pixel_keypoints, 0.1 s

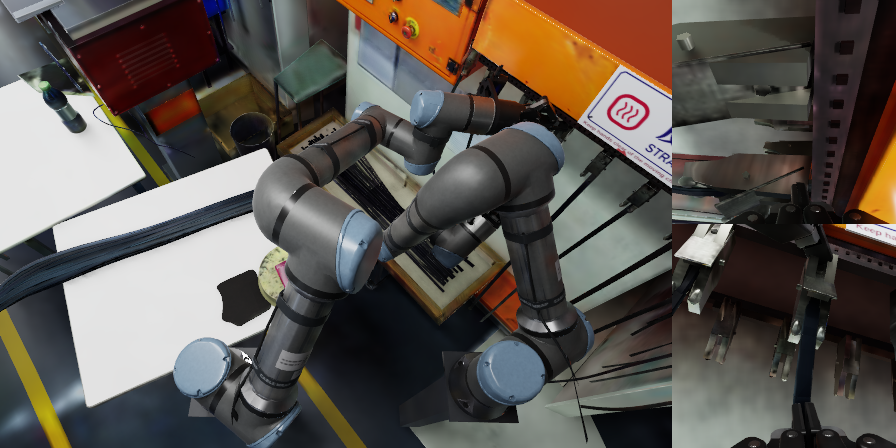R 493 -131 991, 68 -70 -23, 46 65 -61, 6. L 482 -209 865, 99 9 11, 14 -47 -87, 0. Camera 1172, 0 -48 -88

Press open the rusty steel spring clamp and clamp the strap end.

R664470496698415493704421497 L671344500727349500721359500
